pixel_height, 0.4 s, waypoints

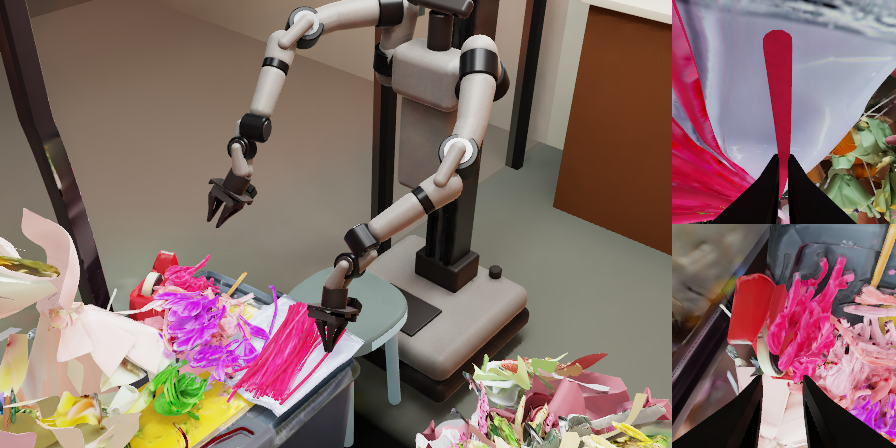R -295 1093 1611, -50 81 -29, 80 31 -51, 25. L -16 1227 1309, -12 84 -53, 88 -16 -44, 5. Camera 1277, 0 56 83, 100 0 0

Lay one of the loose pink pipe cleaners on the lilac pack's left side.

R215221185500500500501 L328349047500500501495
